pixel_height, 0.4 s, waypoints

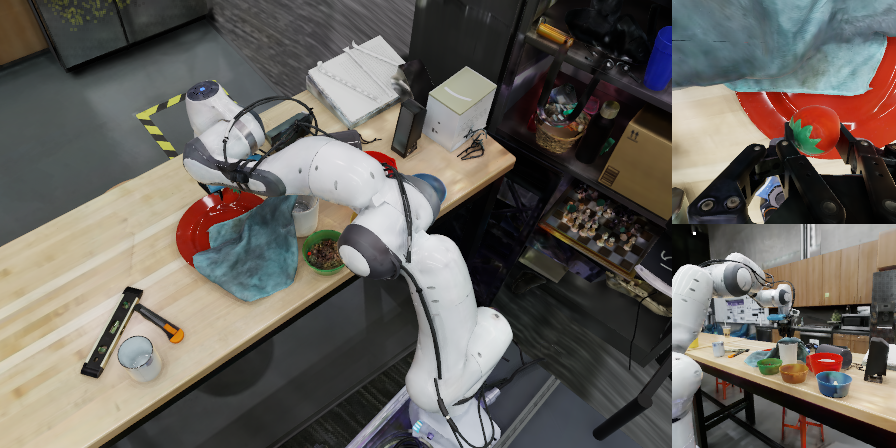R -263 1157 900, 1 100 0, -89 1 -46, 43. Camera 1246, 0 82 57, 100 0 0

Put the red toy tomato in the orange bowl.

R228189102499500500460
